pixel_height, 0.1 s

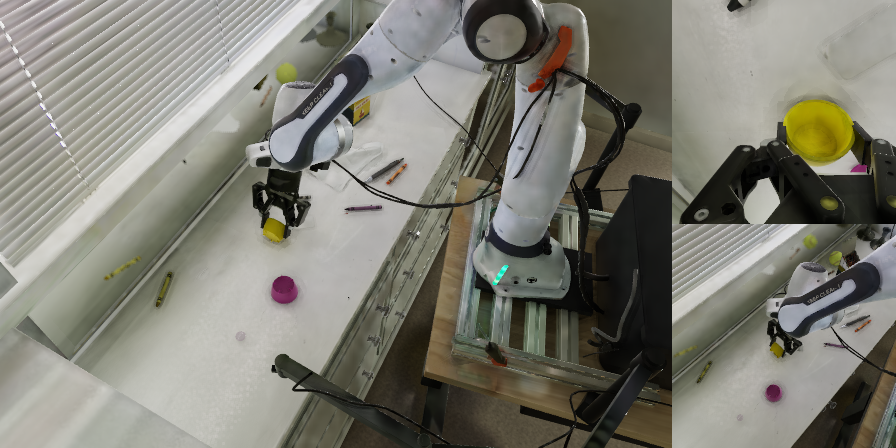R -134 974 754, -20 92 -35, 88 0 -48, 58. Camera 1004, 0 78 62, 100 -1 0

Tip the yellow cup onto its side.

R276229031500500500526
